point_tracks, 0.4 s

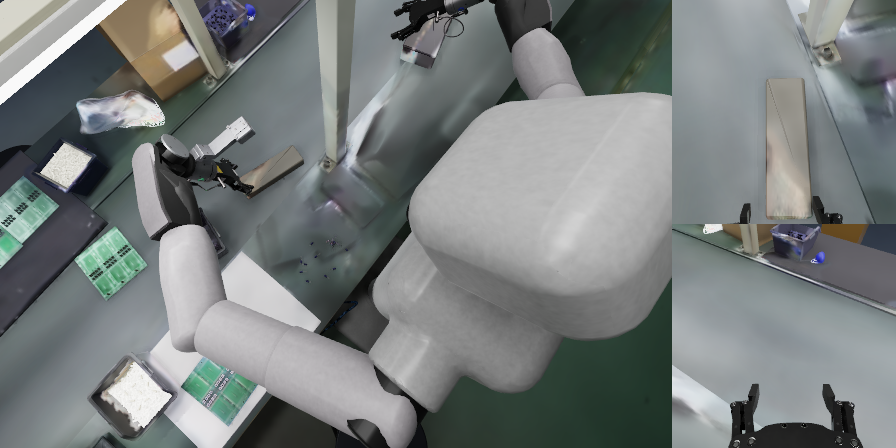R 174 -565 888, -78 1 62, 16 -96 22, 70. L -262 -130 871, 27 -2 96, 60 79 -16, 70. Camera 873, 0 -25 -97
0: (439.6, 4.8, 0.813)
1: (395.7, 37.0, 0.878)
2: (399.5, 10.7, 0.898)
10: (213.1, 170.7, 0.755)
11: (250.4, 189.7, 0.864)
12: (232.4, 164.7, 0.878)

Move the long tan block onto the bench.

10: (231.4, 165.6, 0.779)
11: (266.2, 185.6, 0.885)
12: (248.9, 161.7, 0.902)
